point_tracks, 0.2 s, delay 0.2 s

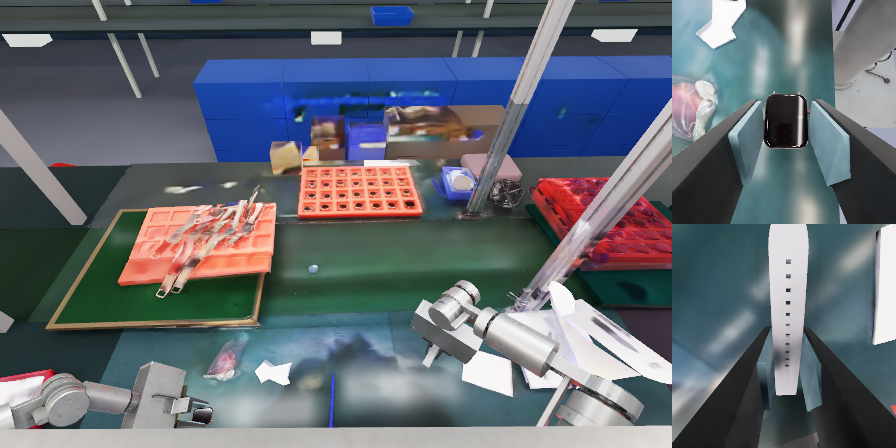R 259 331 843, 0 69 73, 79 44 -42, 17. L -313 432 724, 56 53 64, 9 73 -68, 34. Base. Camera 876, 0 -69 -73
0: (445.9, 329.3, 0.755)
1: (428.1, 345.4, 0.850)
2: (441.0, 353.9, 0.835)
10: (147.9, 406.1, 0.647)
11: (195.1, 428.8, 0.705)
12: (200.0, 401.6, 0.742)
base: (0.000, 0.000, 0.000)

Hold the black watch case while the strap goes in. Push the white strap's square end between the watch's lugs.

0: (445.1, 331.5, 0.751)
1: (428.5, 347.9, 0.846)
2: (439.1, 355.5, 0.832)
10: (159.1, 406.2, 0.648)
11: (205.7, 427.4, 0.707)
12: (209.6, 403.0, 0.740)
